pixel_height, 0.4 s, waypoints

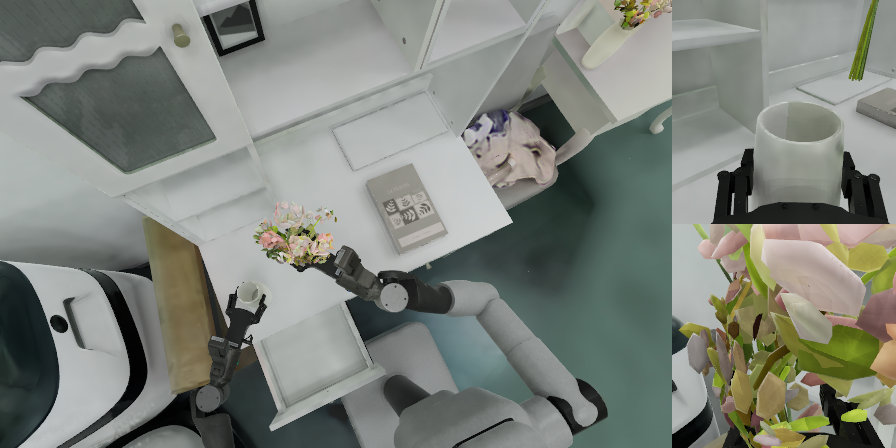R -99 775 182, -87 -10 48, 48 -1 88, 37. L -216 995 83, 30 -1 96, 96 0 -30, 62. Camera 1200, 1 96 27, 100 -1 0

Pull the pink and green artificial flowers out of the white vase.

R289246364499507499463 L240304190500498500459
